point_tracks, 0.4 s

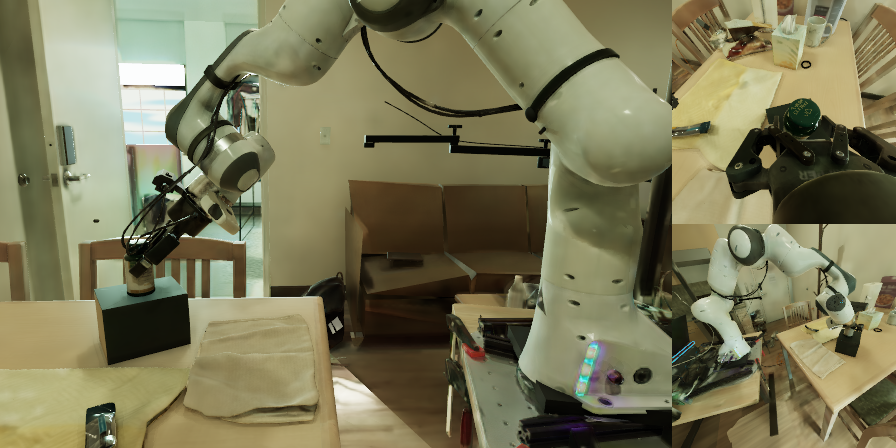R -387 82 851, -71 70 -10, -34 -20 92, 75. Camera 434, 2 -98 -22
0: (182.2, 223.1, 0.863)
1: (134.1, 274.1, 0.807)
2: (138.1, 259.7, 0.894)

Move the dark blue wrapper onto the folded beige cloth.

0: (185.8, 219.4, 0.865)
1: (138.0, 270.1, 0.809)
2: (141.8, 256.0, 0.897)
